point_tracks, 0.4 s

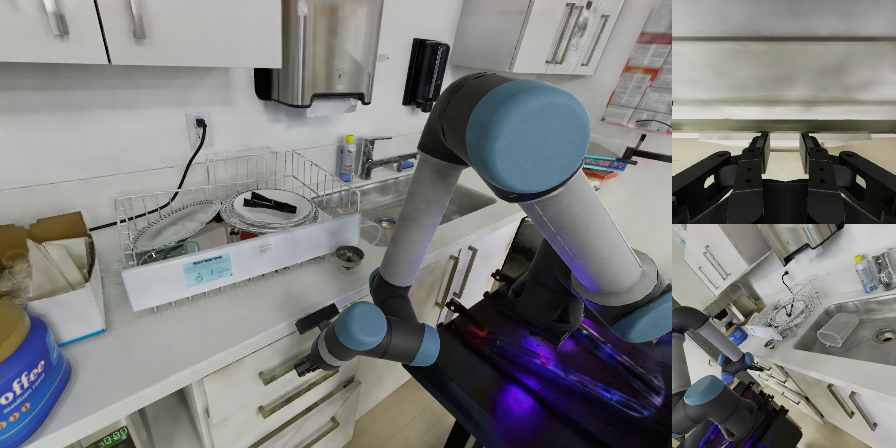R -55 327 755, -35 56 75, 79 -25 56, 27. Camera 538, 8 -87 -49
0: (329.6, 350.7, 0.665)
1: (303.5, 369.8, 0.742)
2: (320.5, 359.7, 0.768)

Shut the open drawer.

0: (324.1, 343.8, 0.678)
1: (298.9, 363.0, 0.755)
2: (315.8, 353.4, 0.782)
